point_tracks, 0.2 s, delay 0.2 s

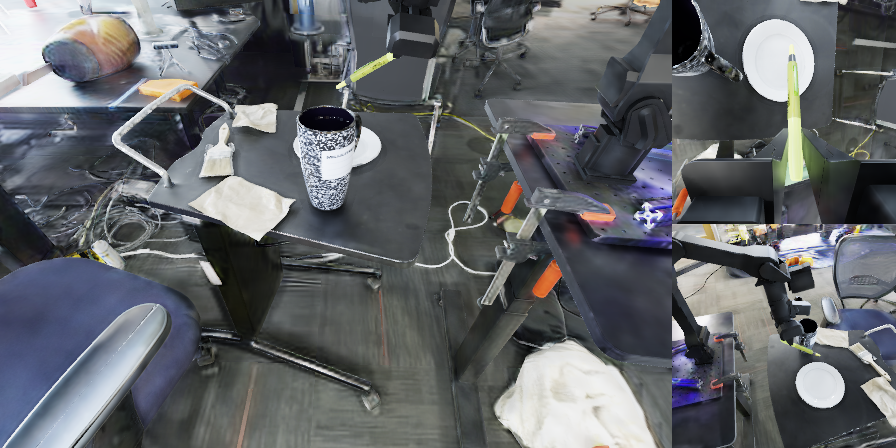R 97 -272 503, -10 39 92, 9 -91 40, 9. Camera 376, 1 -72 -69
0: (425.9, -39.9, 0.393)
1: (398.5, 54.8, 0.497)
2: (398.7, 41.6, 0.509)

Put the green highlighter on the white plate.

0: (432.6, -26.1, 0.414)
1: (403.3, 59.6, 0.520)
2: (405.3, 51.3, 0.528)
